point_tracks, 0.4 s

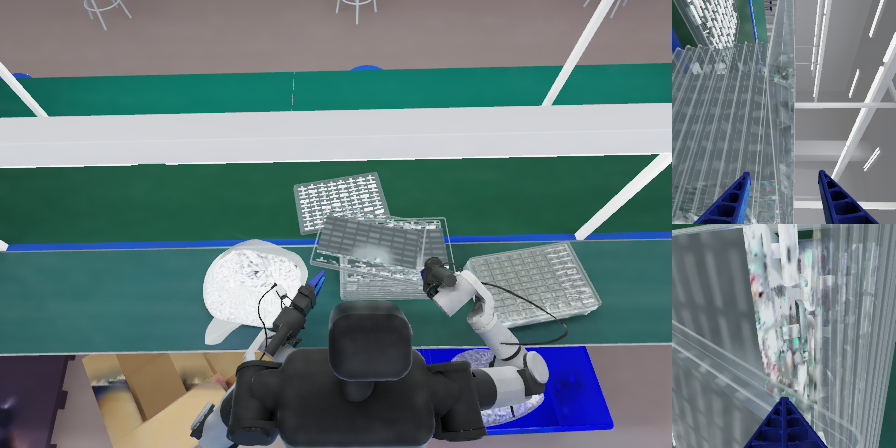R 294 164 1295, -3 -7 100, -4 100 7, 0. L -47 177 1305, 48 -74 46, -1 -54 -84, 46. Camera 1378, -2 -51 -86
0: (433.0, 280.2, 1.175)
1: (423.0, 269.6, 1.294)
2: (422.7, 275.5, 1.296)
10: (303.9, 305.4, 1.250)
11: (321.9, 271.7, 1.278)
12: (322.7, 279.8, 1.333)

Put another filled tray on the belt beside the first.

0: (417.3, 281.2, 1.170)
1: (408.4, 270.3, 1.289)
2: (408.1, 276.2, 1.290)
10: (303.8, 305.4, 1.250)
11: (321.8, 271.6, 1.277)
12: (322.6, 279.7, 1.333)
